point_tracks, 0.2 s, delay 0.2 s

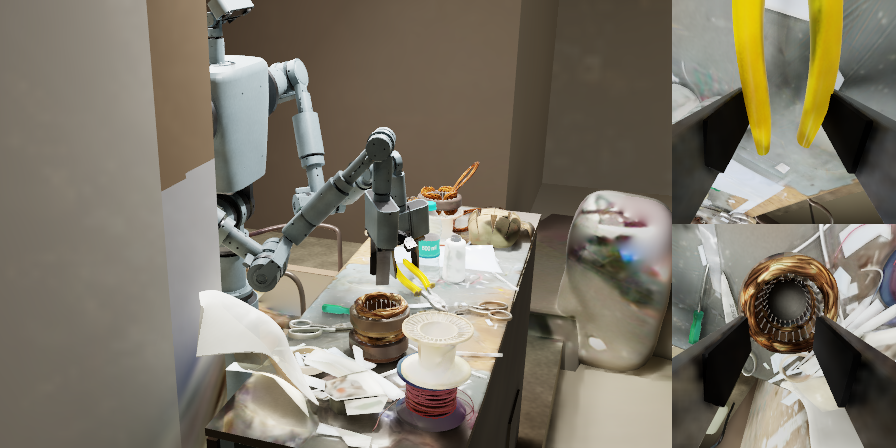R 97 111 1768, -1 94 34, 17 34 -93, 50. L 179 117 2087, 12 88 46, -90 29 -32, 57. Camera 902, 0 -94 -34
0: (381.0, 223.3, 1.727)
1: (376.2, 267.9, 1.801)
2: (383.1, 280.5, 1.736)
10: (400.8, 228.3, 2.031)
11: (391.5, 273.1, 2.074)
12: (417.3, 264.0, 2.099)

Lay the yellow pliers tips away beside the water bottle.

0: (381.0, 223.3, 1.727)
1: (376.3, 268.0, 1.800)
2: (383.0, 280.4, 1.736)
10: (363.7, 231.9, 2.058)
11: (361.1, 277.8, 2.088)
12: (378.0, 267.5, 2.126)
